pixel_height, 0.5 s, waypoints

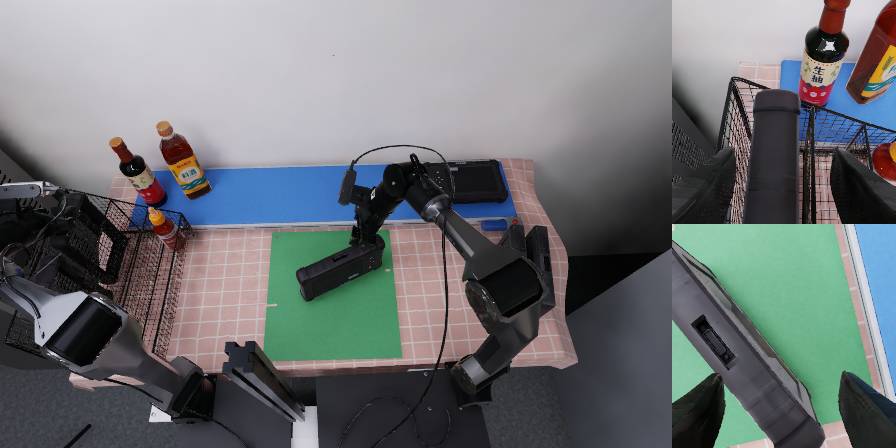R 32 775 450, -36 93 5, 21 3 98, 61. L -585 670 433, -5 65 76, 100 1 5, 52. Camera 965, -2 86 51, 100 2 0

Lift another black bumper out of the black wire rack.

R349241185516454488501 L057213296500500500501
